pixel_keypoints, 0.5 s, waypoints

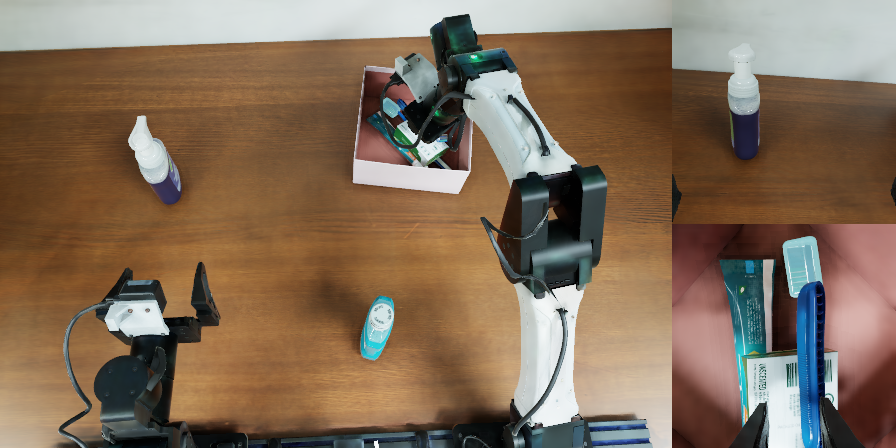R 145 -174 968, -21 9 97, 78 -58 22, 24. L -233 67 762, -3 -87 49, 100 -7 -7, 98. Camera 910, 0 -36 -93

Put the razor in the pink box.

R615306471575354473596330475 L319703500372569500289578500
